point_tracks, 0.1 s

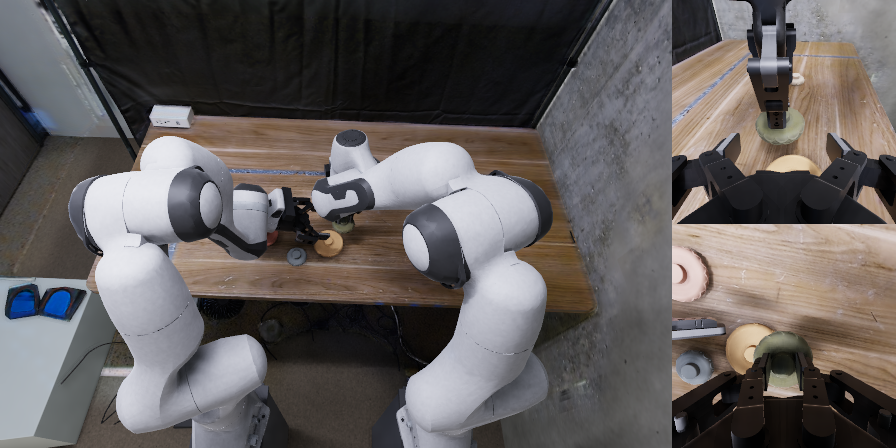R 23 -19 1204, -3 54 84, 98 -15 13, 26. L -33 -4 1193, 87 10 48, 18 84 -51, 85. Camera 1114, 2 -54 -84
0: (345.9, 192.9, 1.102)
1: (336.1, 218.6, 1.201)
2: (351.3, 216.3, 1.207)
10: (286.1, 218.1, 1.136)
11: (327.6, 238.1, 1.167)
12: (321.6, 207.9, 1.220)

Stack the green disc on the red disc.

0: (342.5, 193.0, 1.093)
1: (337.8, 218.6, 1.193)
2: (344.6, 217.6, 1.195)
10: (291.5, 221.1, 1.154)
11: (333.6, 239.0, 1.178)
12: (327.1, 209.6, 1.233)
